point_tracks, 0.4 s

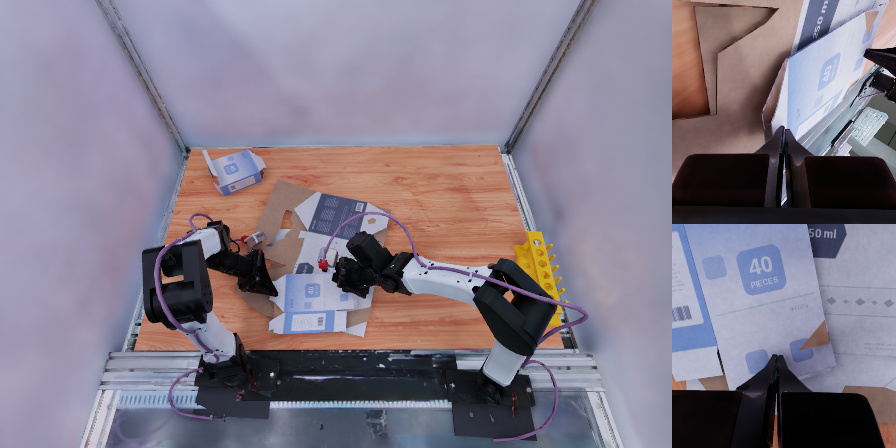R 22 172 967, -63 28 72, 22 -83 51, 0. L -168 179 970, 73 37 57, 68 -41 -61, 0. Camera 953, -2 -53 -85
0: (376.1, 280.7, 0.880)
1: (343.5, 291.4, 0.962)
2: (345.1, 284.6, 0.972)
10: (233.7, 277.7, 0.902)
11: (275.7, 289.3, 0.964)
12: (271.5, 291.5, 0.976)

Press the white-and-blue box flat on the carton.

0: (379.5, 276.7, 0.858)
1: (346.1, 288.3, 0.940)
2: (347.7, 281.3, 0.950)
10: (232.4, 283.1, 0.857)
11: (274.6, 299.3, 0.919)
12: (270.0, 300.0, 0.932)
